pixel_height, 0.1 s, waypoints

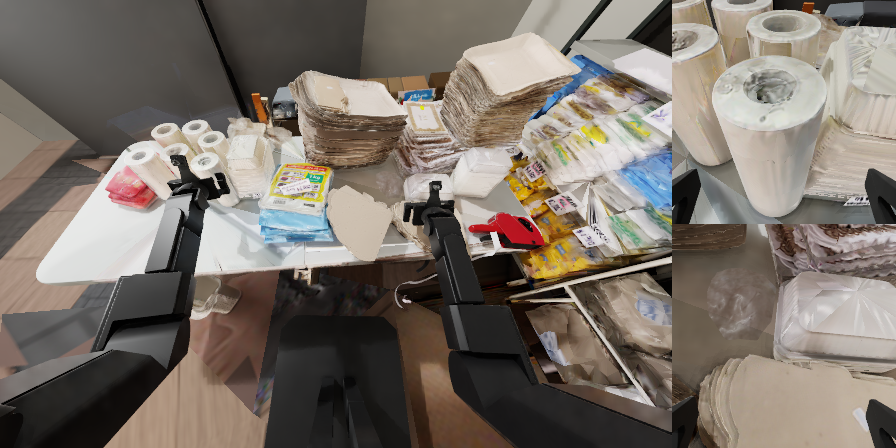R 298 518 381, 10 53 84, 99 -14 -3, 99. L -418 460 437, -23 38 90, 97 0 25, 99. Base. Camera 652, 1 86 51, 100 -1 0

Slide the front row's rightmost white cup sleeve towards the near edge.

R422205134 L207179189500499500501 B500500500
